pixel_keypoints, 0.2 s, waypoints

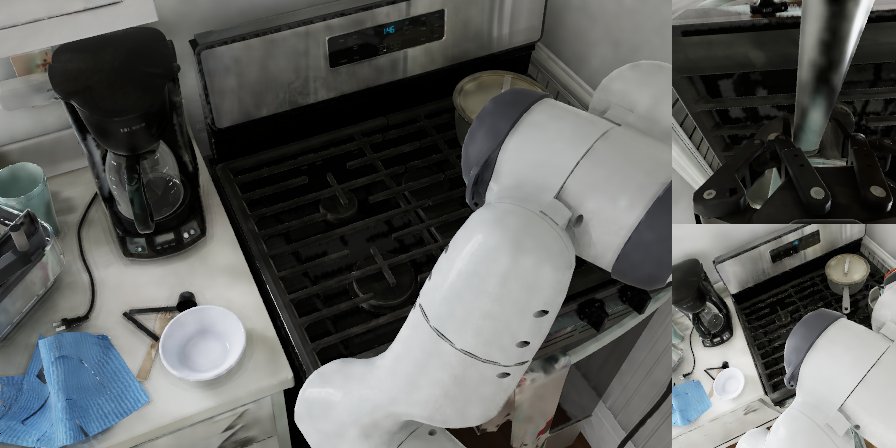R 489 -13 1171, -13 34 93, -94 26 -22, 44. Camera 969, -1 -66 -76

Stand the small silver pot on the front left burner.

R818447508785482504774488511
